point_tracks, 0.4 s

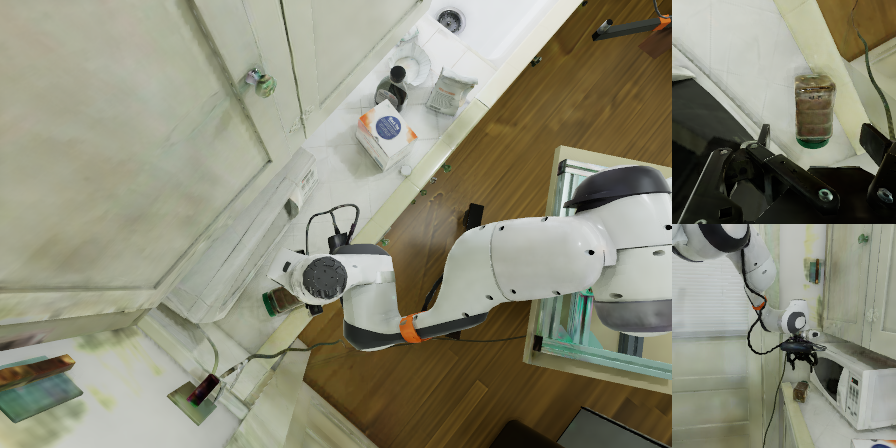R -78 140 1017, -18 15 97, 30 95 -9, 84. Camera 1201, 1 -15 -99
0: (308.8, 282.5, 0.901)
1: (296.2, 262.5, 1.022)
2: (309.2, 305.1, 1.012)

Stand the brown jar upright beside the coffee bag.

0: (295.0, 291.7, 0.926)
1: (282.3, 274.2, 1.047)
2: (297.1, 315.2, 1.034)
